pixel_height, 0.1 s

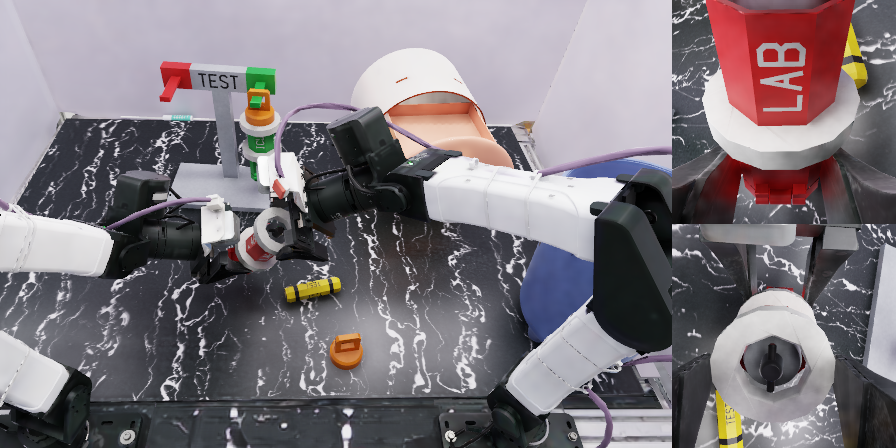R -54 530 491, -87 50 4, -18 -38 91, 72. L -113 622 517, 90 35 26, 13 35 -93, 46. Camera 708, 4 72 69, 100 -6 0

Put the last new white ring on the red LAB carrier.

R275232169500500500459 L245254086500500500454
